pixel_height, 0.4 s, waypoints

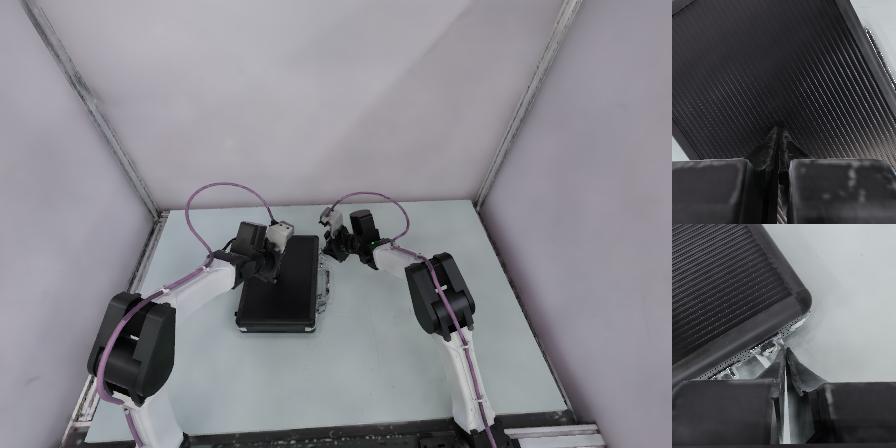R -27 828 617, -75 48 45, 51 1 86, 0. L -161 785 512, 33 74 58, 87 1 -50, 0. Camera 869, 0 75 66, 100 0 0

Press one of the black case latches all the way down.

R321252035501500500500 L277273078497500502500
